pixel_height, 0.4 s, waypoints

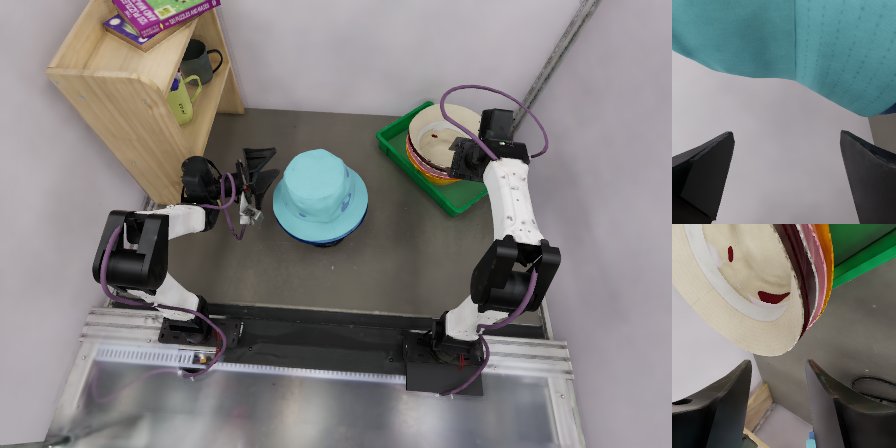R 302 736 577, 10 81 57, -16 58 -80, 43. L -153 735 559, 96 2 26, -4 100 8, 86. Camera 958, 0 88 47, 100 0 0

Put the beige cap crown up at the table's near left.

R452162211496501499501 L274164223500500500501
